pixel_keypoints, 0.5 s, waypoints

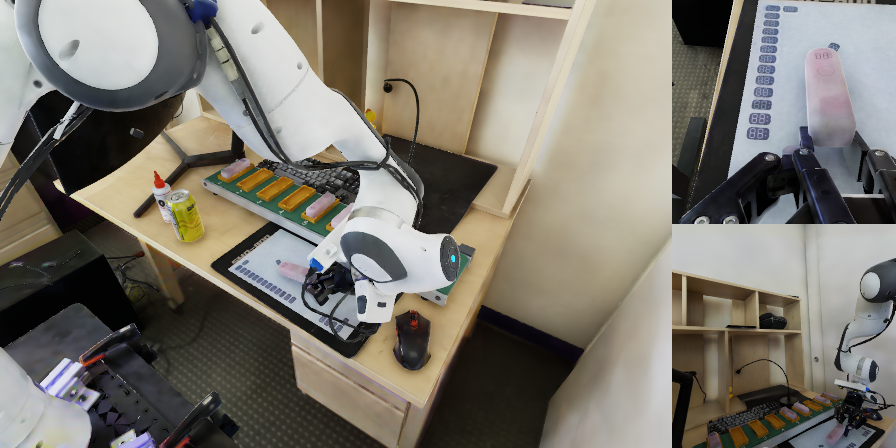R -49 126 803, -63 22 74, 56 -53 64, 29. Camera 632, -1 -77 -64

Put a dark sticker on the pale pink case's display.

R512562482467592480486565493
